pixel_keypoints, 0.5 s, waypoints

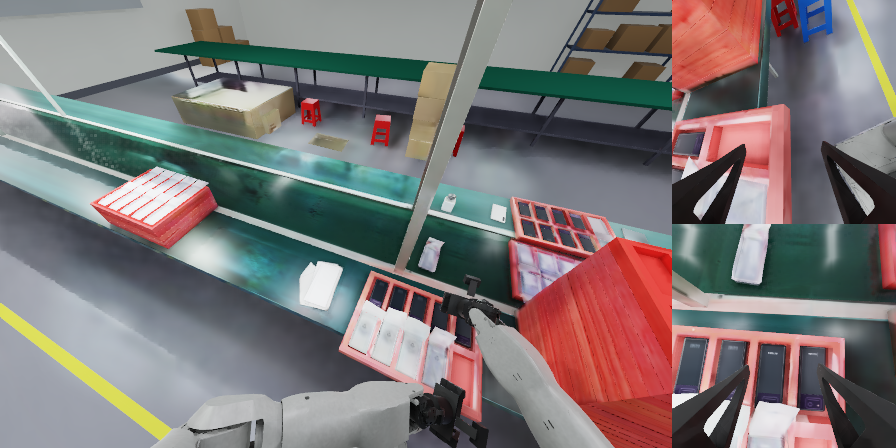R 424 282 793, 19 19 96, 94 26 -23, 79. L 347 534 642, 74 47 48, -38 88 -28, 88. Base. Camera 884, 0 -69 -72

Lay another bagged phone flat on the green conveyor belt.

R644693401609672414646690410 L599775500617816498626747502 B500500500
